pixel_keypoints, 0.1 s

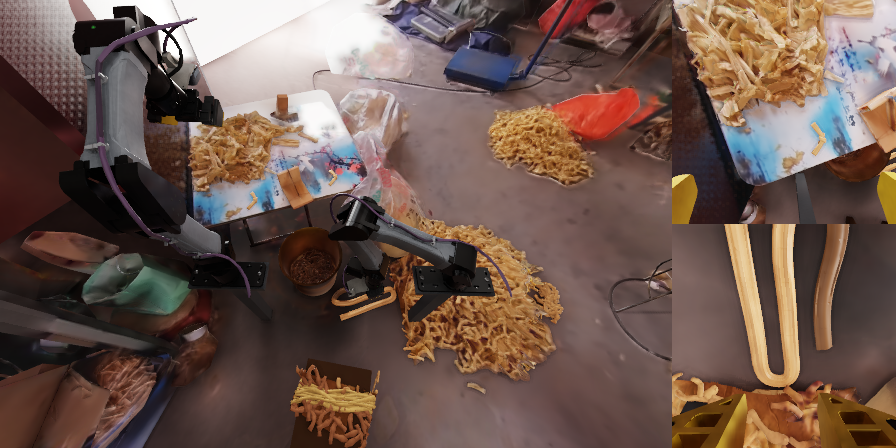R 136 251 1045, 1 47 88, -26 -85 46, 34. L -336 -247 638, 1 9 100, 100 5 -1, 93. Camera 1192, 0 -52 -85

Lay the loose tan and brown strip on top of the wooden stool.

R534590564533612559527590560 L328302500
